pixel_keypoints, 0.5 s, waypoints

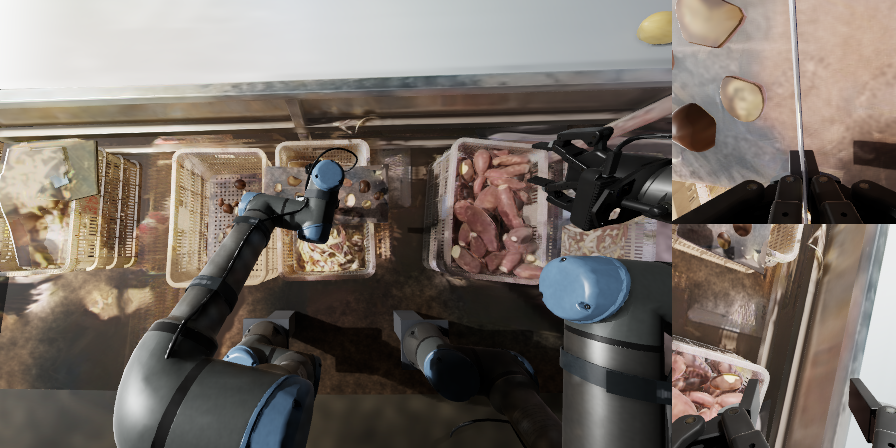R 385 -117 469, -23 -42 88, -24 -85 -47, 62. L -84 -60 864, -22 17 96, 97 6 21, 4. Camera 1171, -3 -12 -99

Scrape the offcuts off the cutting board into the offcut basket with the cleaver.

R776433500697437498702379503 L481462509479476506475475509
